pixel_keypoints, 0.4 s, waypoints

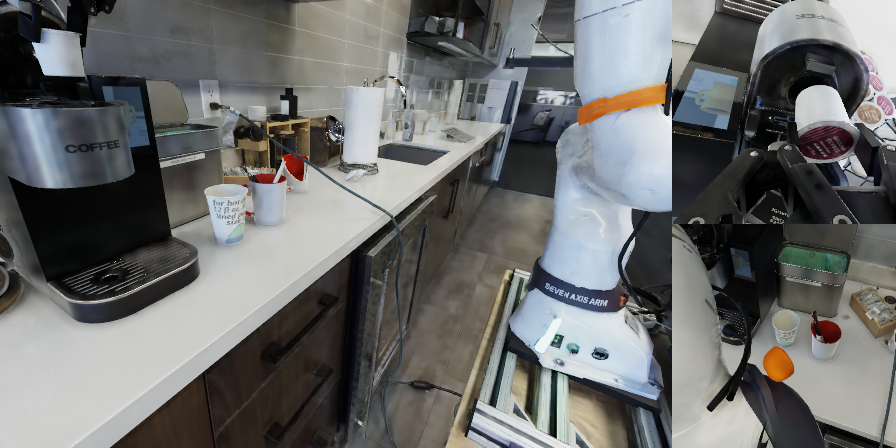R -314 -216 363, -45 76 47, -29 37 -88, 44. Camera 342, 6 -91 -41

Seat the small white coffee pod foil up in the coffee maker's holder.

R228111563234260507211257607
